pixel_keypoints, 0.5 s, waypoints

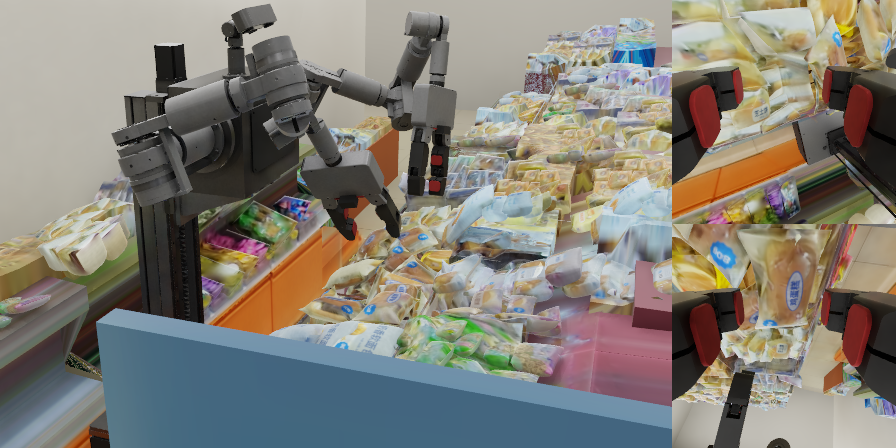R 96 16 2070, 35 57 74, -92 6 39, 106. L 252 -93 2219, -9 99 9, -59 2 -81, 106. Camera 880, 0 -94 -34

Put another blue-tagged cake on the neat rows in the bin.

R523473504559512505517516503 L595384505580448506601449506
